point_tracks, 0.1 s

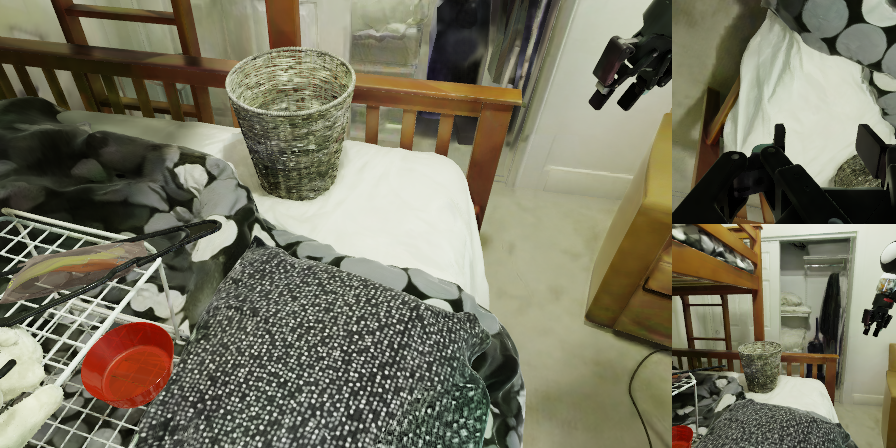R 401 -177 739, -24 64 73, -93 7 -37, 57. Camera 798, 0 -72 -70
0: (670.8, 25.9, 0.652)
1: (630.4, 102.8, 0.753)
2: (592.2, 102.0, 0.725)

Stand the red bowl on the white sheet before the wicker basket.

0: (616.5, 29.1, 0.652)
1: (575.0, 101.4, 0.757)
2: (543.7, 104.2, 0.724)
